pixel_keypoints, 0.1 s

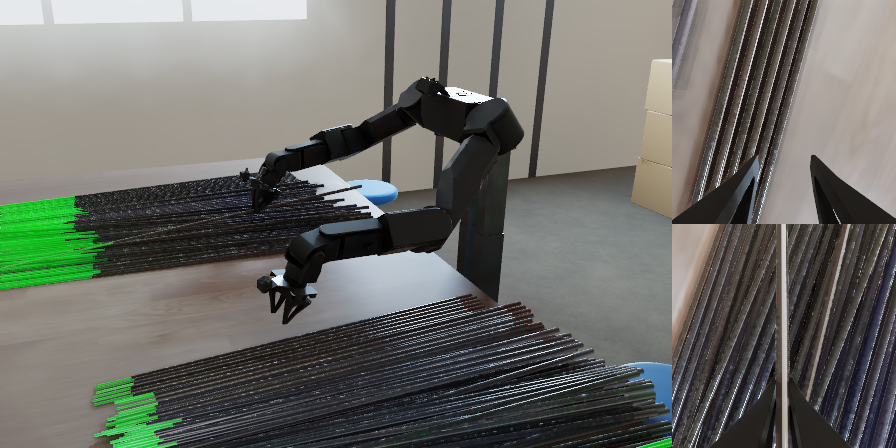R -261 -46 2174, -41 91 4, -56 -28 78, 9. L -127 207 1531, -37 87 33, -65 -50 58, 41. Camera 805, 0 -94 -34

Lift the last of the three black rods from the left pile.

R426432491413483494410480491 L462566508439624506452643506
